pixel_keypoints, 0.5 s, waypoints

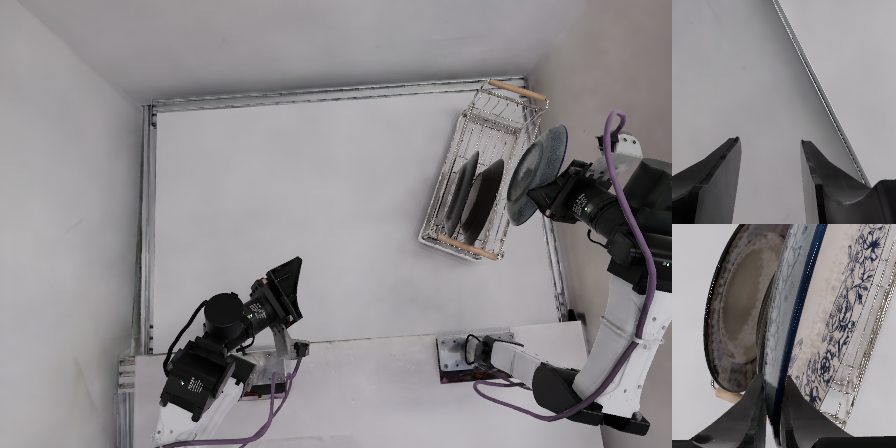R 379 -60 679, -17 -55 82, 96 11 27, 7. L -82 88 703, 71 -39 58, -41 44 80, 31. Camera 1031, 0 -17 -98

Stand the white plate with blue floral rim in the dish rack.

R710515646669471634677473630 L405615500454573497461562503
